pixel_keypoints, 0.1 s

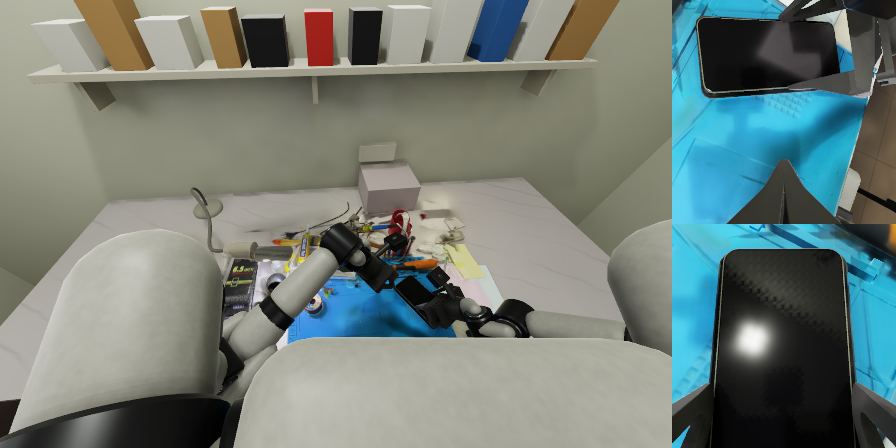R 267 227 693, -37 15 92, 81 -43 40, 73. L 142 158 614, 62 56 55, 43 34 -84, 0. Base. Camera 683, 0 -69 -72

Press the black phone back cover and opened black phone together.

R623631493579631497597608491 L529558501557594500552588500 B500500500
